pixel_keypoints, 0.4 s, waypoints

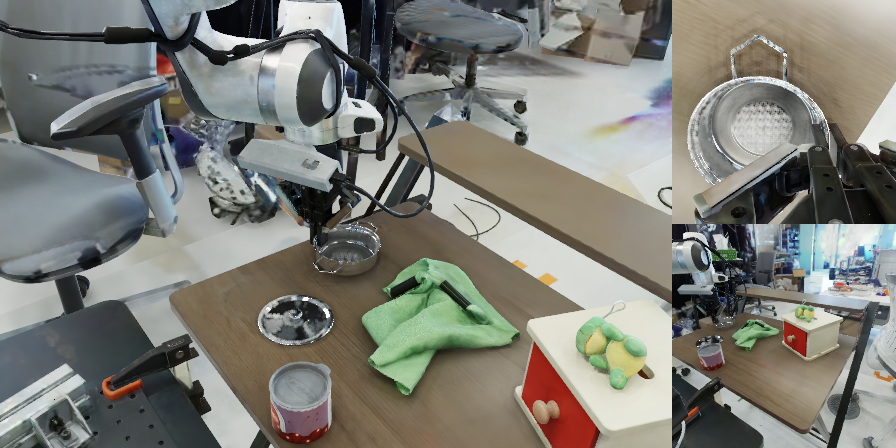R -25 18 944, 1 84 54, -88 -25 41, 8. Camera 553, 0 -84 -54

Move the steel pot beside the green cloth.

R478412499495526494465512504
